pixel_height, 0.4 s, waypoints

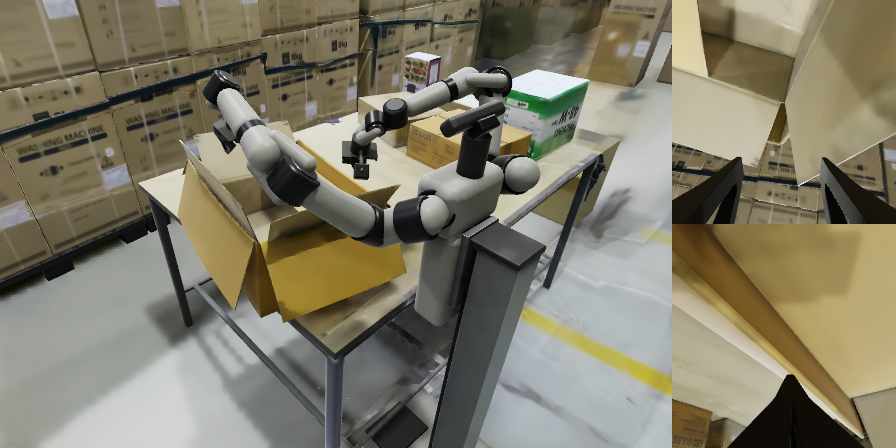R 59 606 1173, -10 94 33, -99 -9 -5, 0. L -274 481 1076, -27 85 44, -67 16 -73, 48. Camera 910, 0 56 83, 100 0 0

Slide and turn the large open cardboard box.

R359172293500501499500 L235147426497500499502
